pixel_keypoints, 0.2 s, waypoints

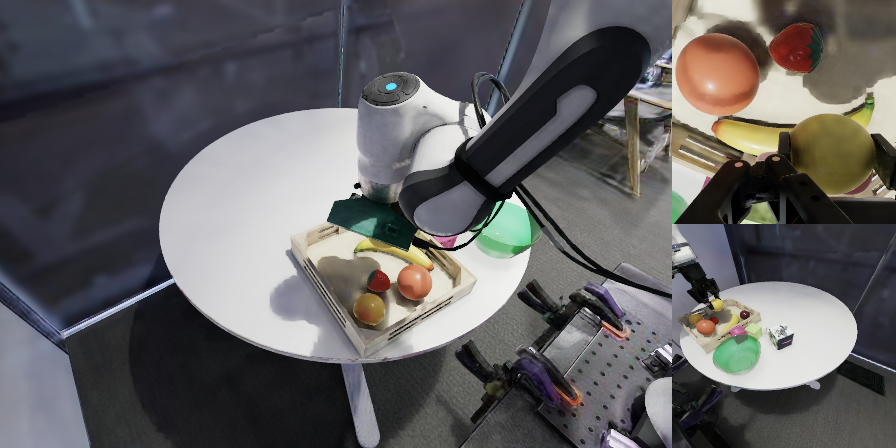R 94 25 690, 8 55 83, -89 -33 31, 60. Camera 613, 2 -71 -70

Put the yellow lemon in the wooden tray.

R517478516529535522513522506
